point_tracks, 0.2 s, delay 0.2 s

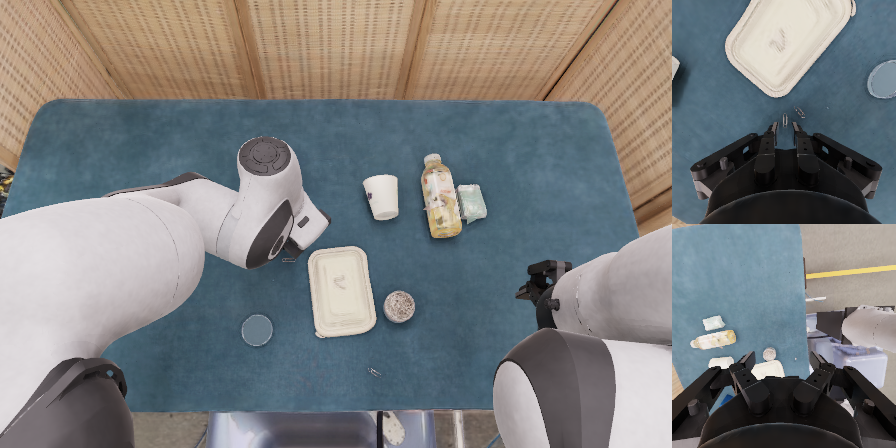R 244 138 539, -1 35 94, -11 93 -35, 85. L -97 29 865, -1 37 93, -67 69 -28, 22. Camera 859, 1 -36 -93
0: (577.0, 318.0, 0.427)
1: (524.3, 291.2, 0.558)
2: (528.0, 374.8, 0.521)
10: (282.4, 215.4, 0.753)
11: (281.7, 245.1, 0.859)
12: (296.0, 231.0, 0.871)

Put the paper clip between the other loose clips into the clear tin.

10: (283.7, 218.3, 0.760)
11: (282.8, 247.2, 0.866)
12: (297.1, 232.9, 0.877)
